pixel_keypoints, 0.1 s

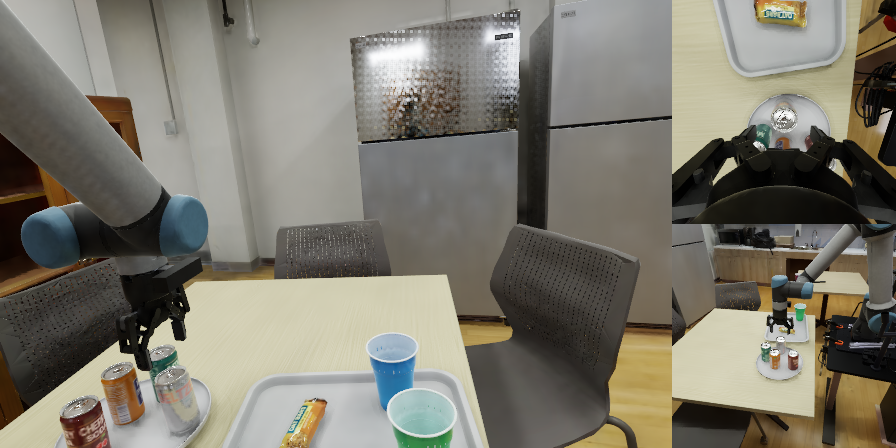R -301 222 684, 11 96 24, -25 26 -93, 85. Camera 503, -10 -97 -24

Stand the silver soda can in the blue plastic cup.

R315599501347671495311717507
